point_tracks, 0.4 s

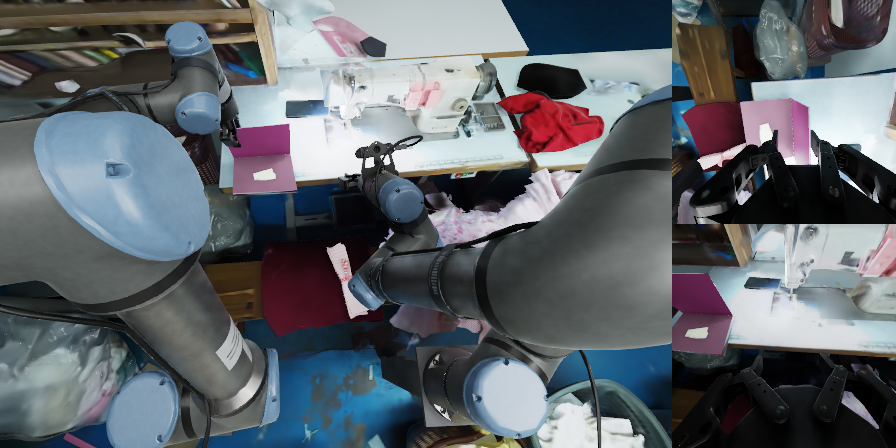R 72 -140 815, -16 -33 93, 98 -18 11, 87. L -282 -250 832, -3 29 96, -4 -96 29, 50. Camera 810, 2 -40 -92
0: (374.0, 182.6, 0.703)
1: (343.2, 177.2, 0.809)
2: (380.2, 171.0, 0.821)
10: (222.8, 108.1, 0.717)
11: (237.9, 126.0, 0.842)
12: (236.5, 147.1, 0.822)

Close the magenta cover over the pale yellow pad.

0: (374.1, 182.6, 0.703)
1: (343.2, 177.2, 0.809)
2: (380.3, 171.0, 0.821)
10: (224.1, 122.3, 0.708)
11: (239.2, 134.0, 0.833)
12: (238.5, 156.8, 0.819)
